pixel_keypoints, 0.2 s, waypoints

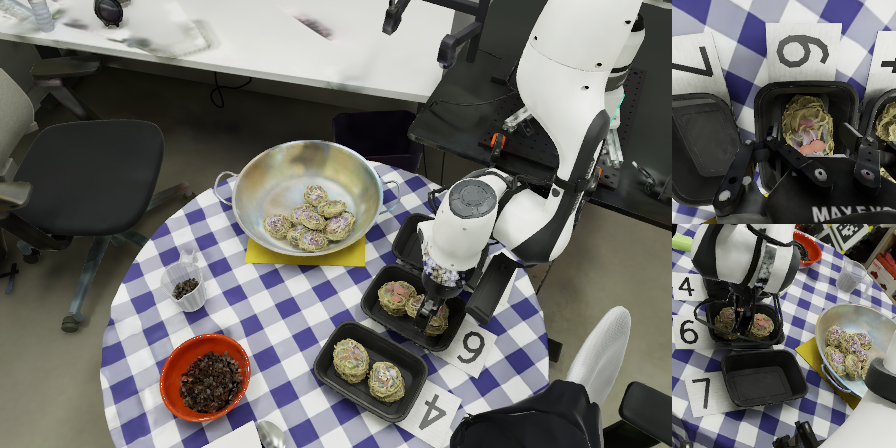R 186 176 995, -3 63 77, -54 64 -54, 81. Camera 958, 0 -60 -80

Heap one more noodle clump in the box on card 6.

R606582500605604500583660500
